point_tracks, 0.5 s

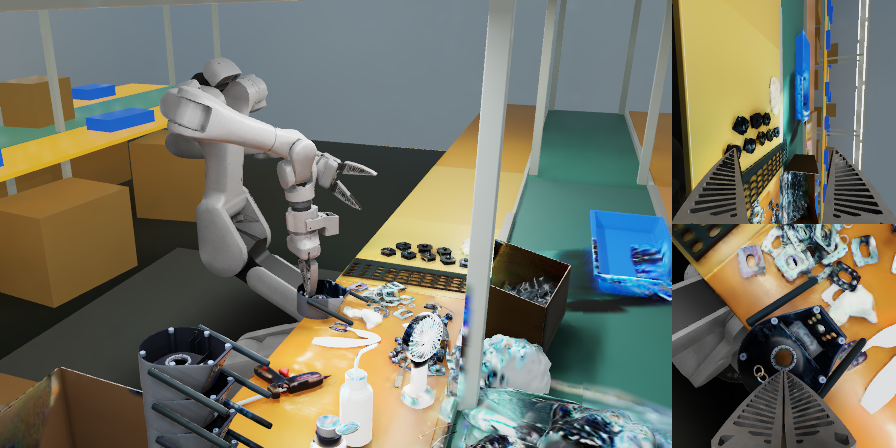R -68 178 1710, 8 92 38, 50 30 -81, 0. L 100 -110 2110, 87 46 -16, 35 -82 -45, 119. Camera 813, 0 -94 -34
0: (306.3, 250.1, 1.664)
1: (308.8, 289.4, 1.718)
2: (312.3, 292.3, 1.702)
10: (334.4, 174.2, 2.129)
11: (374.3, 172.5, 2.079)
12: (358.5, 208.1, 2.141)

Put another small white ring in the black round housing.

0: (306.6, 253.3, 1.667)
1: (308.0, 291.7, 1.725)
2: (313.6, 296.3, 1.699)
